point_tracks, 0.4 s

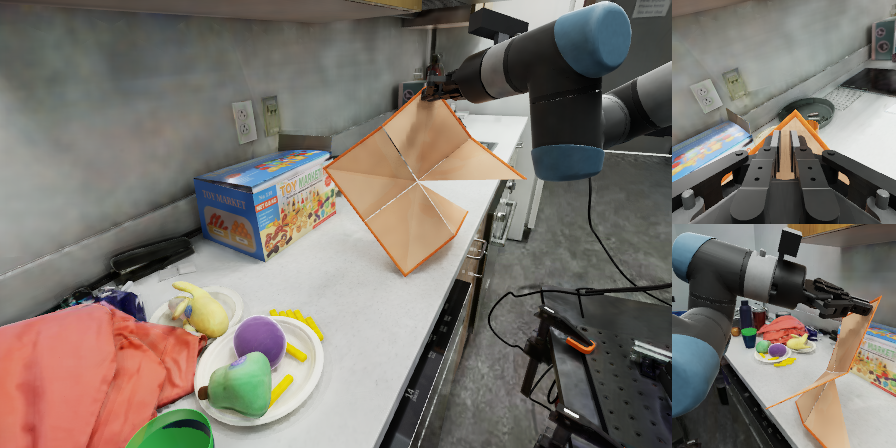R 183 -246 633, -37 -15 92, 93 1 38, 8. Camera 402, -5 -89 -46
0: (481.2, 77.9, 0.523)
1: (426.1, 92.7, 0.628)
2: (438.4, 95.1, 0.638)

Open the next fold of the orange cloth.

0: (463.2, 74.1, 0.555)
1: (416.5, 96.1, 0.664)
2: (425.2, 97.6, 0.671)
